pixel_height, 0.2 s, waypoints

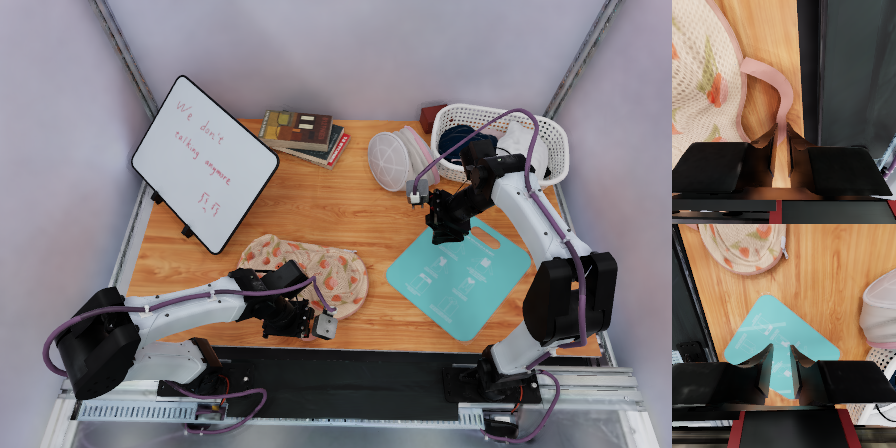R 211 808 458, -56 83 3, 10 2 100, 28. L -117 935 281, 34 94 -6, -18 1 -98, 10. Camera 955, -1 86 51, 100 1 0

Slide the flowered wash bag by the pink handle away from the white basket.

R435234147500500500499 L287336024498503499490
